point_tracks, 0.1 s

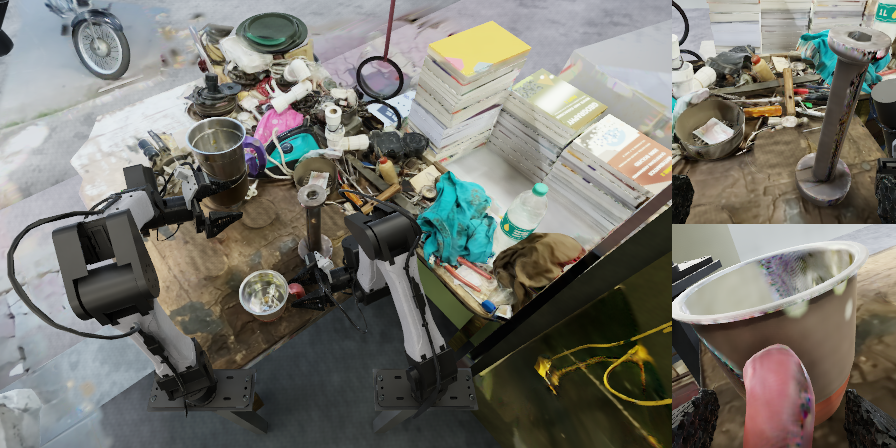R -103 171 936, -96 28 -8, -25 -64 73, 64. L -237 -53 859, 88 -21 44, 43 75 -50, 92. Camera 940, 2 -54 -84
0: (340.7, 279.1, 0.946)
1: (297.2, 307.1, 0.906)
2: (291.3, 280.7, 0.967)
10: (174.8, 210.6, 0.806)
11: (238.5, 218.9, 0.831)
12: (224.2, 183.3, 0.887)

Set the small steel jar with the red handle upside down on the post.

0: (340.6, 279.1, 0.946)
1: (297.0, 306.3, 0.907)
2: (291.5, 281.3, 0.965)
10: (174.8, 210.7, 0.806)
11: (238.6, 219.1, 0.830)
12: (224.2, 183.1, 0.887)
